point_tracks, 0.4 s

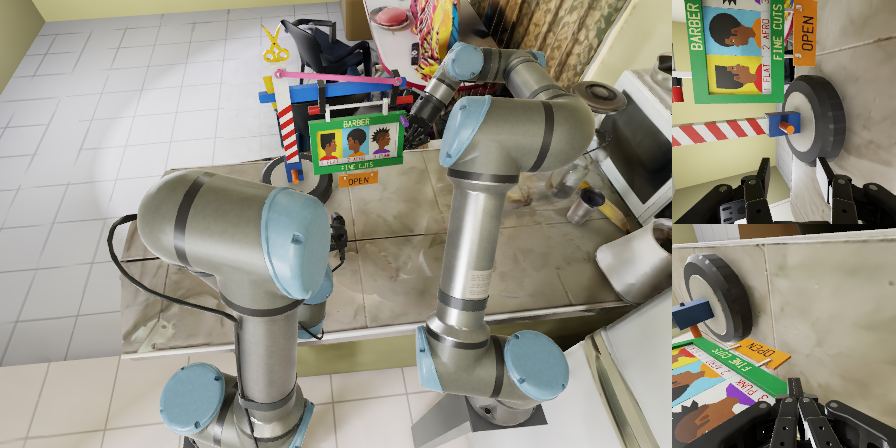R 179 -206 1127, -52 79 33, 80 31 52, 0. L -92 -47 978, -15 -51 85, 9 84 53, 50. Camera 945, -3 -56 -83
0: (422.7, 116.1, 1.087)
1: (395.5, 151.1, 1.122)
2: (400.4, 154.0, 1.132)
10: (302.9, 230.3, 0.877)
11: (301.2, 217.1, 0.997)
12: (297.3, 192.6, 0.960)

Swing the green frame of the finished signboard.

0: (436.6, 114.7, 1.089)
1: (404.2, 147.0, 1.111)
2: (418.9, 155.8, 1.142)
10: (302.9, 230.3, 0.877)
11: (301.2, 217.0, 0.997)
12: (297.3, 192.7, 0.960)
